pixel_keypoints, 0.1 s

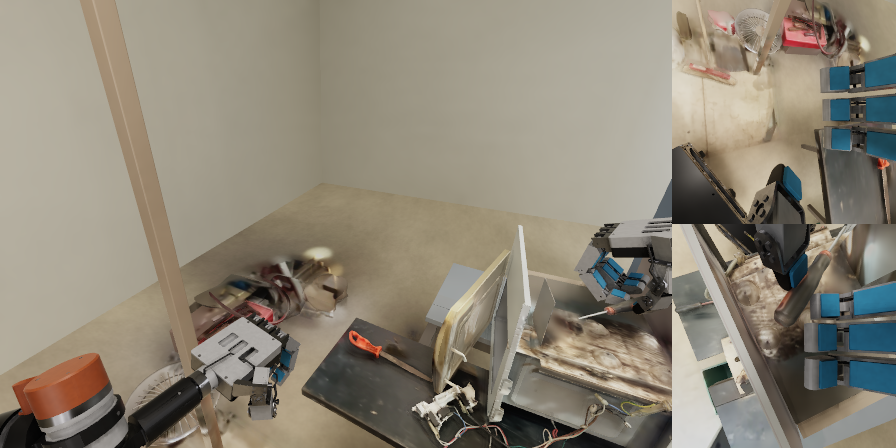R 522 146 573, 18 97 15, 7 14 -99, 8, tips -98 -70 133, -89 -96 125, -56 -99 108, -31 -114 104. L -127 328 618, -9 88 47, 4 -47 88, 41, tips -100 64 136, -102 120 137, -74 133 135, -44 142 127. Base. Camera 675, 1 -90 -43

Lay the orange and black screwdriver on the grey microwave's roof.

R784531507781623502792631512t500500500i500500500m500500500r500500500 L434689500438733496431773504t501500500i500500500m500499500r500499500 B500500500
